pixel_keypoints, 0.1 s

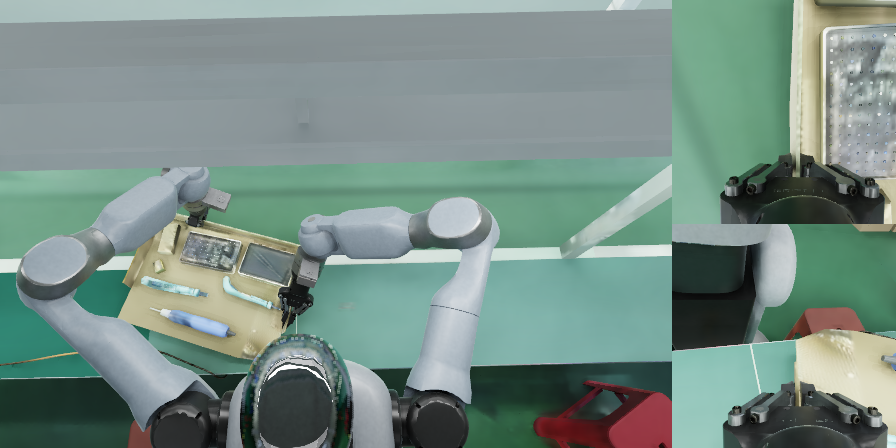R -135 270 1195, -32 82 47, -95 -30 -13, 6. L -388 0 1310, -18 34 92, -26 89 -38, 8. Camera 1285, -1 -38 -92

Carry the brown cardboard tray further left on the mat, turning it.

R462600503453654502447651503 L358483499362511500364502497
